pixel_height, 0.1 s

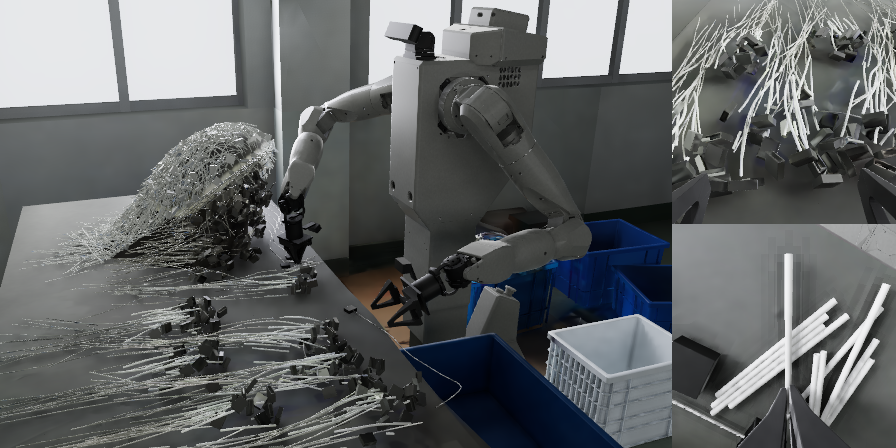R -127 856 1989, 8 99 8, 72 0 -69, 2. L 112 726 1371, -86 38 -33, -35 2 94, 89. Camera 872, 0 34 94, 100 0 0

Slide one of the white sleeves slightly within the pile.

R297261015500500500512 L384314146
